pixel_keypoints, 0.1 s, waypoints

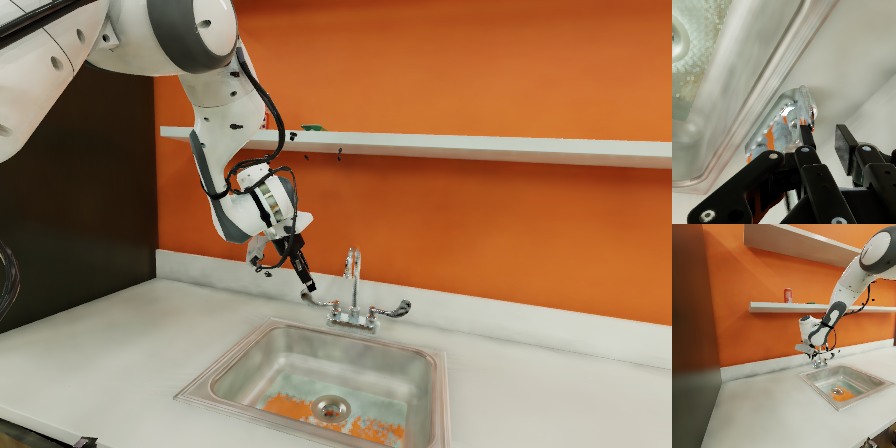R -68 164 885, 38 86 33, -22 -27 94, 23. Camera 424, 6 -99 -16

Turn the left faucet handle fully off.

R453544542470606529471592537
